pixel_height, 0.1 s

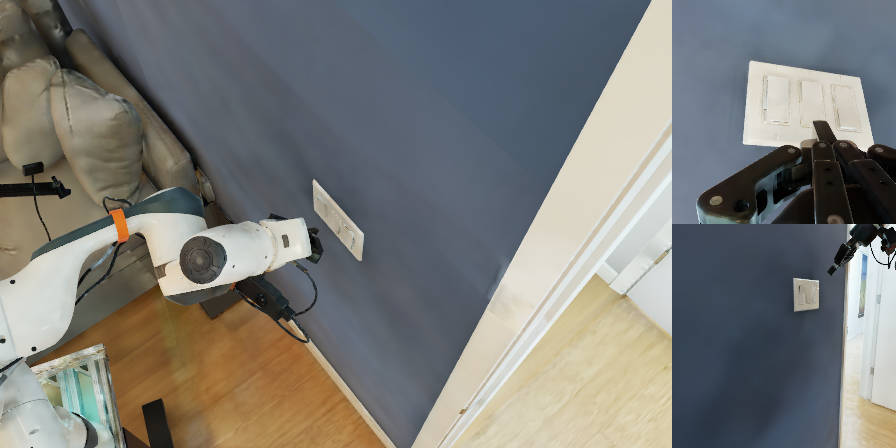R -45 1040 580, 42 73 53, -78 -1 63, 0. Camera 1515, 0 87 50, 100 0 0

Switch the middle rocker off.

R317231480503497497501
